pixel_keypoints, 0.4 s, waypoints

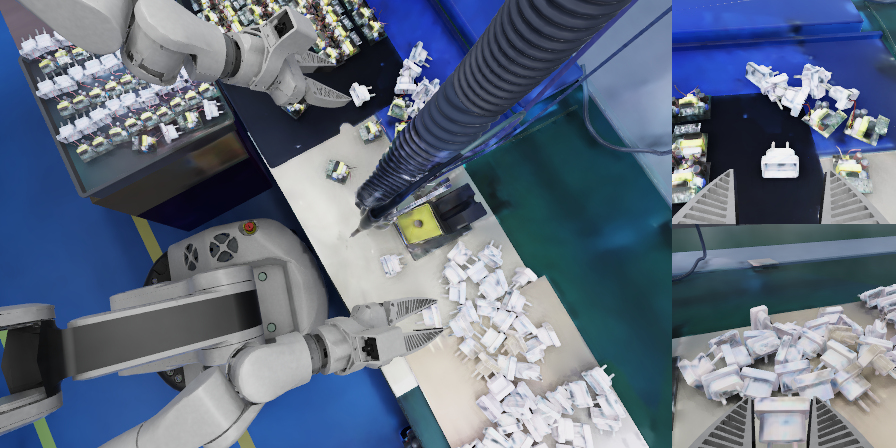R 178 172 634, 86 -8 51, 18 97 -15, 43. L -1 -274 665, 63 -16 76, 39 91 -13, 67. Base. Camera 710, 0 -15 -99

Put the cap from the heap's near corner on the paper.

R499661479536585489554620493 L455275500509322500490261501 B500500500
